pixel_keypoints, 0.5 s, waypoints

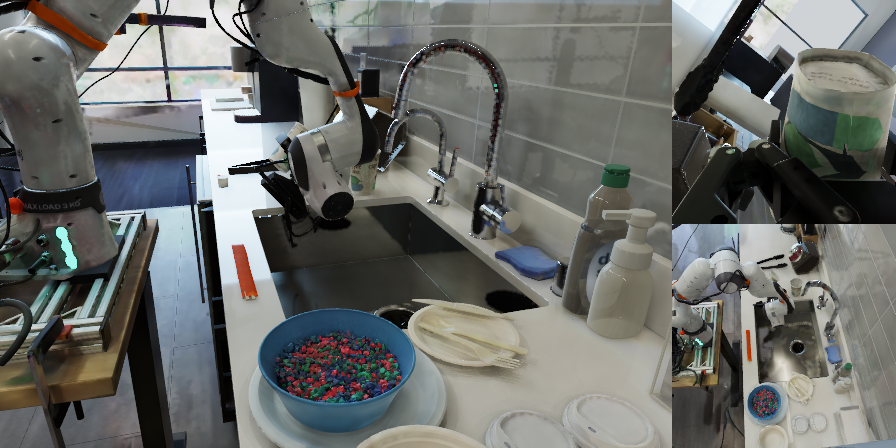R -113 -191 1242, -34 -45 82, -55 -61 -57, 70. Camera 403, 0 -93 -37

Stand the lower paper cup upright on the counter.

R491443488485408475455412486
